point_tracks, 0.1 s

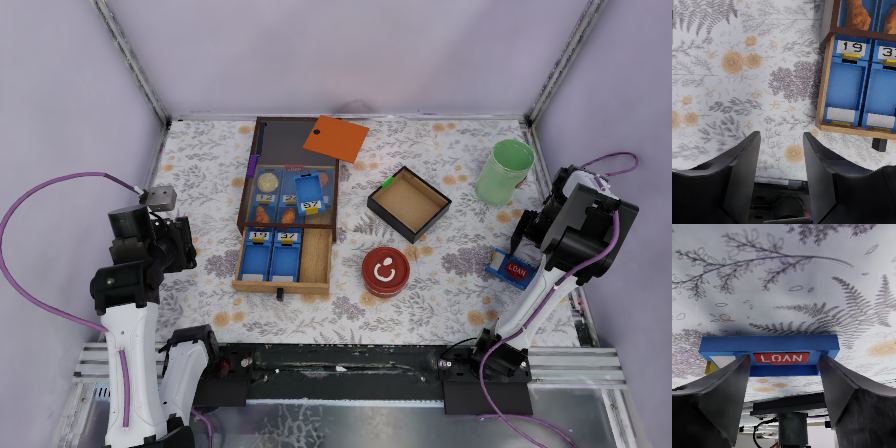R 474 87 1016, -6 62 79, 84 46 -30, 62. L -316 55 834, -3 -27 96, 100 -9 1, 38. Camera 966, -2 -49 -87
0: (547.5, 229.7, 0.922)
1: (509.3, 250.8, 1.028)
2: (541.2, 266.6, 1.004)
10: (159.8, 273.1, 0.718)
11: (196.4, 249.5, 0.834)
12: (168.0, 251.9, 0.833)

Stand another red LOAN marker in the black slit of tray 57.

0: (547.2, 230.9, 0.919)
1: (507.8, 252.5, 1.023)
2: (539.8, 268.7, 1.000)
10: (159.7, 273.0, 0.718)
11: (196.4, 249.4, 0.834)
12: (168.1, 251.9, 0.833)
